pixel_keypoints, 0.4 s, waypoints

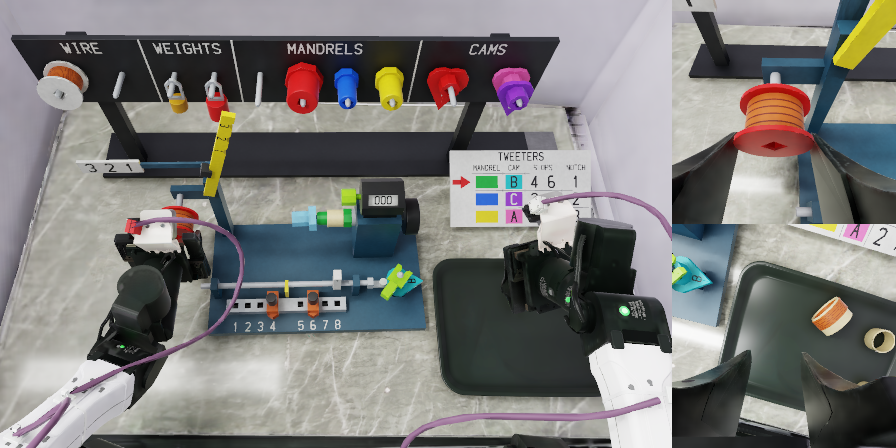R 283 87 819, -20 -20 96, 96 -25 15, 47. L -262 16 870, -4 -80 60, 100 -1 4, 66. Camera 951, 3 -46 -89

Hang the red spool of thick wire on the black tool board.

R732626500665593500701577499 L324661483350559485322559487
